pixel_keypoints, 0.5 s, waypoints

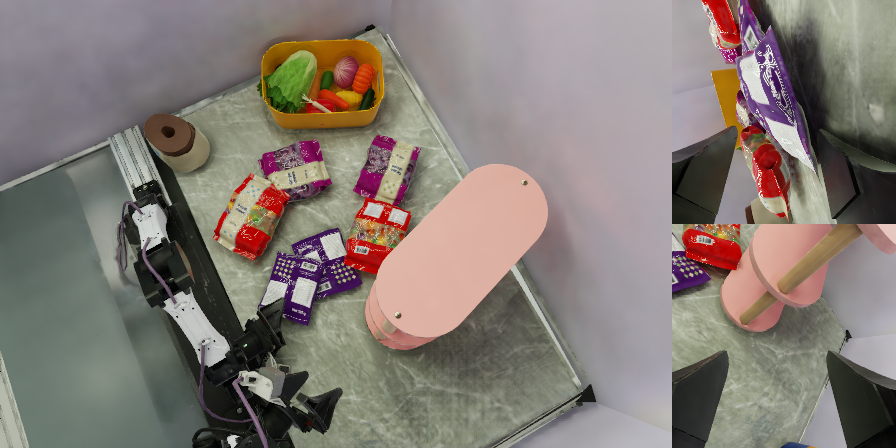R -33 298 1029, 57 -68 46, 73 16 -67, 85. L -140 208 1328, 75 -42 52, -31 47 82, 71. Camera 1372, 0 -29 -96

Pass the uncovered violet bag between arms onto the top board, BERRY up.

R442819499464723499503753499 L419647505455620507465598503
